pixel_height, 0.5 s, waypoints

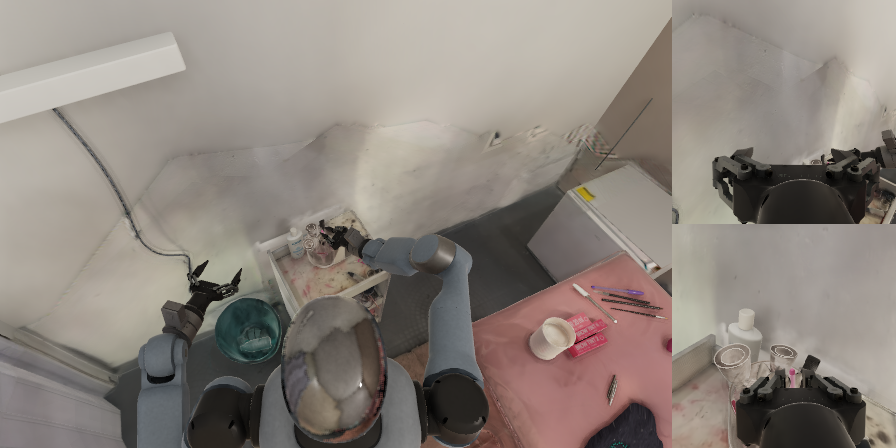R -76 1248 799, -64 47 61, 59 -22 78, 22. L -336 971 513, 26 27 93, 96 -3 -26, 103. Camera 1398, -2 83 55, 100 2 0

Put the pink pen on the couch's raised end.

R323231150499500500478
